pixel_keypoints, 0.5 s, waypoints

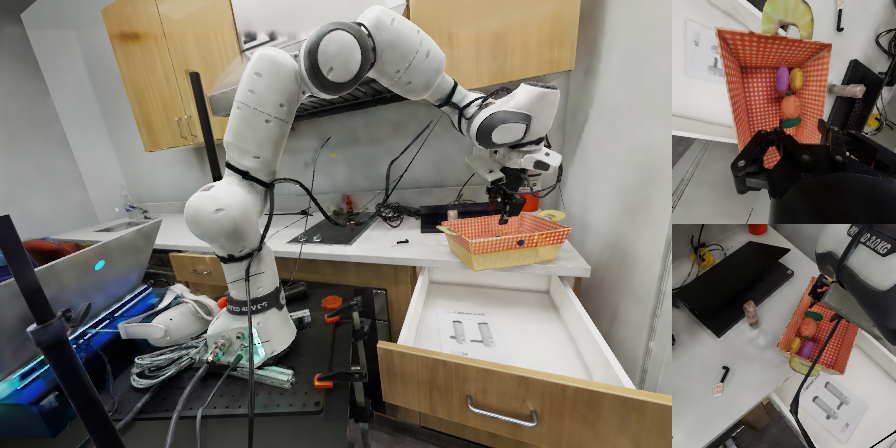R 466 -26 789, 9 78 61, -5 -61 79, 63. Camera 573, -13 -95 -27

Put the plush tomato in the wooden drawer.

R668484534660541559648509542
